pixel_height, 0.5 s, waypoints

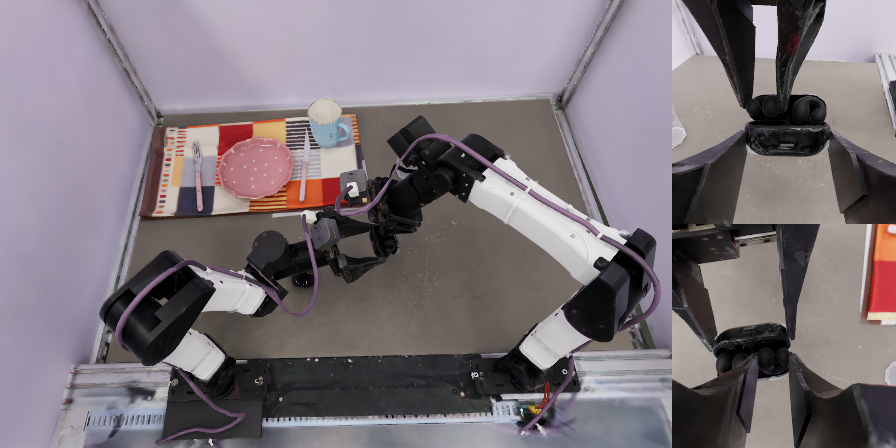R 56 730 414, -60 80 2, -7 -7 100, 26. L 39 759 393, 96 -14 23, 24 6 -97, 67. Camera 951, -4 87 50, 100 5 0

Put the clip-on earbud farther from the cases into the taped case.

R383230209501500501495 L375243192501499500459
